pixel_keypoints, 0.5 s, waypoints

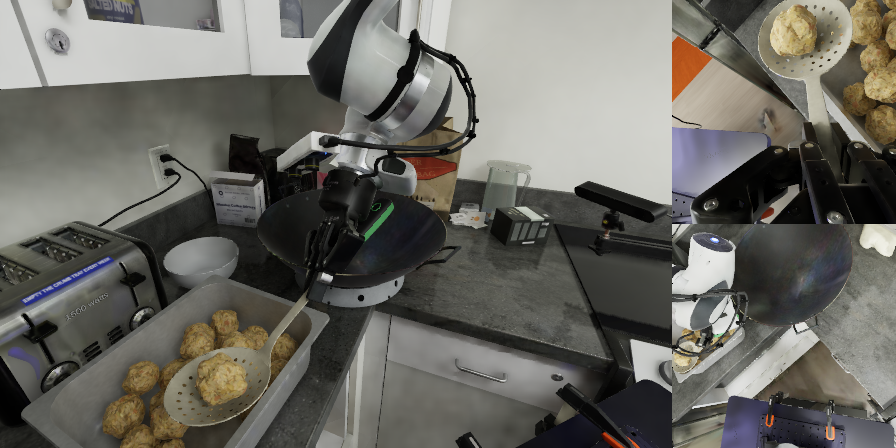R -30 89 436, -33 92 -22, -45 5 89, 17. Camera 492, 1 -89 -46

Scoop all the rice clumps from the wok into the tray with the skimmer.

R501508537476626508474628475
